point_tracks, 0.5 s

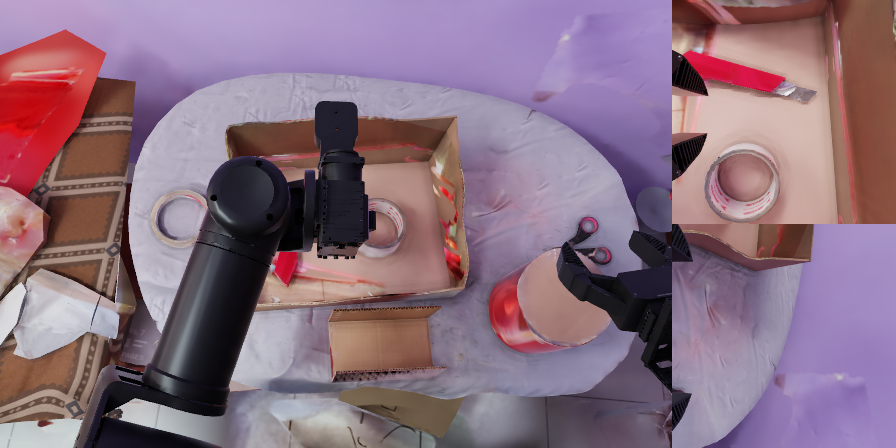R 341 18 752, -20 -58 79, 98 -14 15, 94. L -11 14 792, -7 17 98, 100 2 6, 31. Camera 850, 10 -34 -94
0: (649.3, 299.4, 0.658)
1: (552.3, 243.7, 0.744)
2: (630.5, 231.6, 0.761)
10: (333.4, 218.6, 0.674)
11: (346.3, 234.0, 0.794)
12: (309.8, 233.4, 0.791)

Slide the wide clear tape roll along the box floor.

10: (357.4, 191.5, 0.696)
11: (364.5, 219.4, 0.813)
12: (330.1, 219.3, 0.808)
